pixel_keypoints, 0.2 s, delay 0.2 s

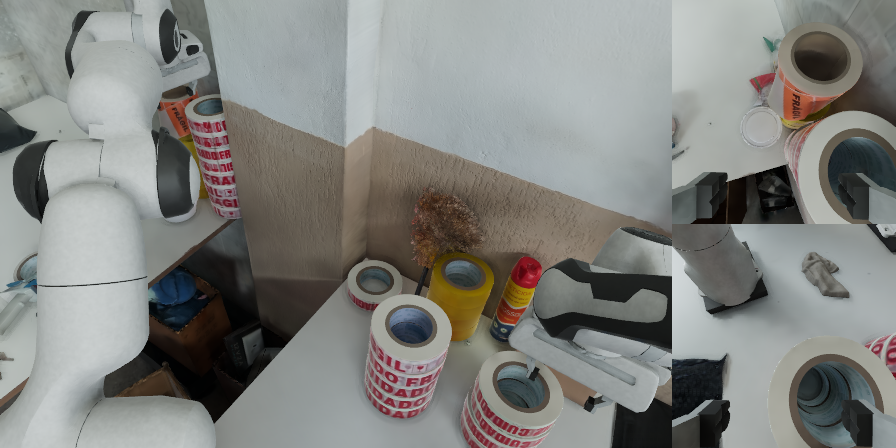R 361 263 694, -17 87 45, -80 -39 45, 77. L -393 -306 1047, -9 57 82, 77 -49 42, 76. Camera 873, 0 -75 -66

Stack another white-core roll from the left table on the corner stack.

R757659500758771498693719502 L334254523366306521327331520
